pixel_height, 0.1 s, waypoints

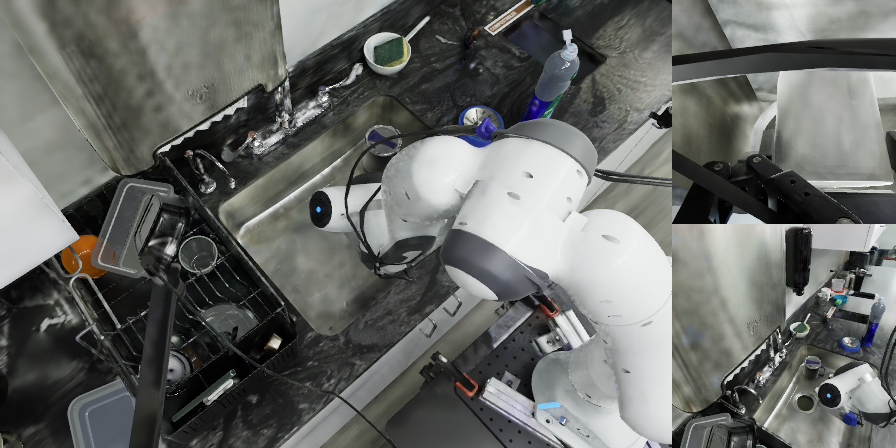R 194 1104 605, 64 68 36, -51 2 86, 77. Camera 1209, 0 89 46, 100 -1 0

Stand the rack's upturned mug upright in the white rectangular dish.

R417208075505500497460
